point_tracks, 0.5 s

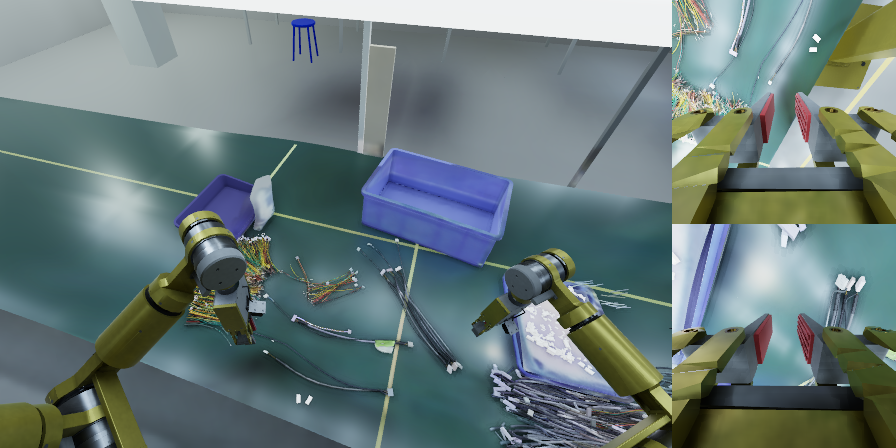R 401 286 877, -3 60 80, -90 32 -28, 28. L -196 249 728, 1 69 73, 11 72 -69, 24. Base. Camera 928, -1 -69 -73
0: (501.7, 311.5, 0.781)
1: (489.0, 324.7, 0.884)
2: (475.4, 332.0, 0.870)
10: (237.7, 306.9, 0.641)
11: (249.1, 342.7, 0.713)
12: (250.6, 324.3, 0.743)
base: (0.000, 0.000, 0.000)

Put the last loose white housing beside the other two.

0: (570.9, 309.8, 0.793)
1: (557.6, 331.2, 0.880)
2: (538.9, 330.2, 0.882)
10: (237.6, 307.1, 0.641)
11: (249.1, 343.1, 0.712)
12: (250.6, 324.1, 0.743)
